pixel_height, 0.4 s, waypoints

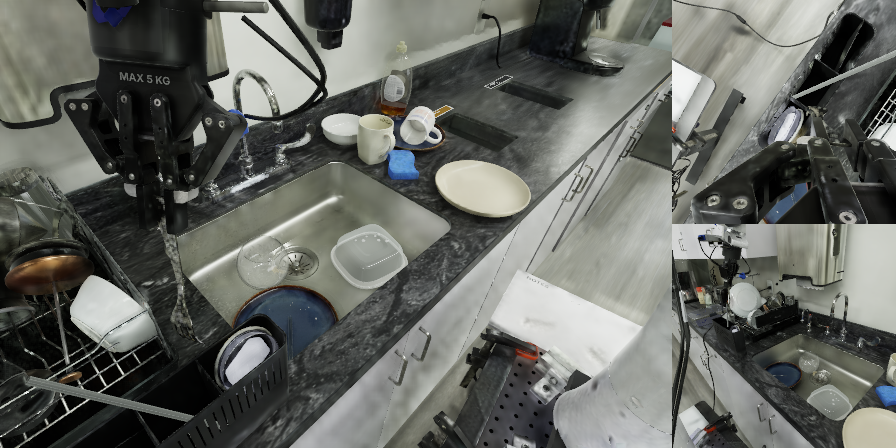R -135 204 242, -6 93 -35, -98 1 19, 18. Camera 565, 2 66 75, 100 -3 0

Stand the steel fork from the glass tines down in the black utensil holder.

R151229362494501501482
